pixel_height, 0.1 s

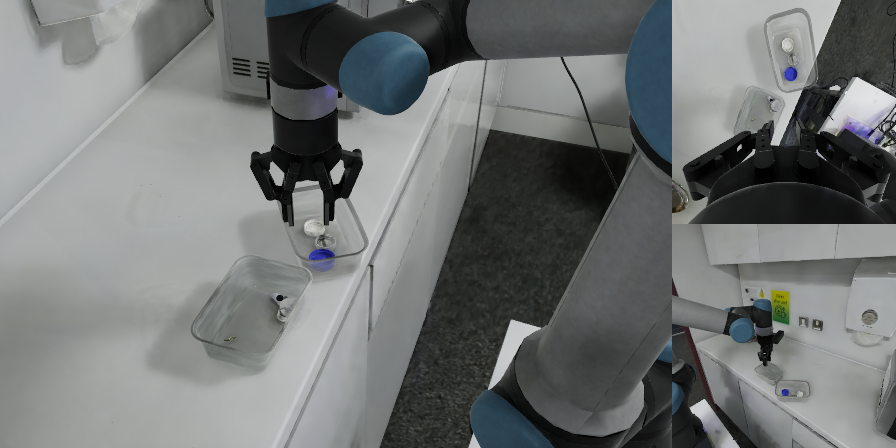R -35 603 758, 0 100 0, 100 0 4, 36. Camera 786, 0 64 77, 100 0 0

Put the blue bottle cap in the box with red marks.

done
